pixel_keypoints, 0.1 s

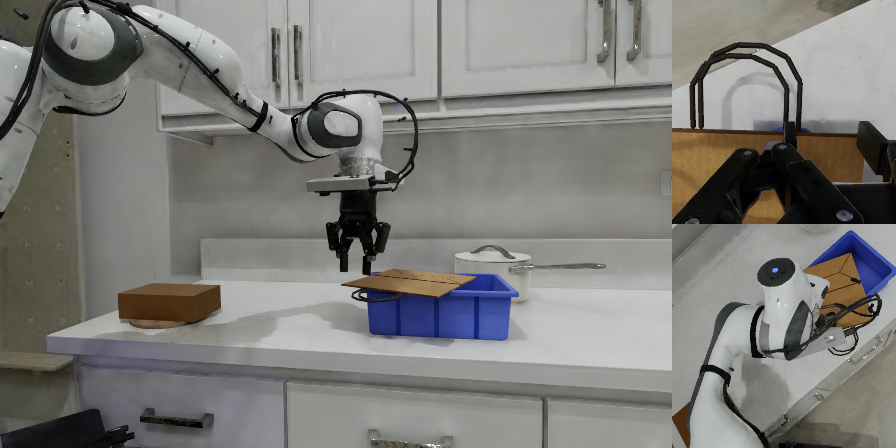R 38 90 809, -6 100 -6, -82 -1 57, 45. Camera 267, -2 -100 -5

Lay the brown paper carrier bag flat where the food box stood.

R531465486541556482514552485
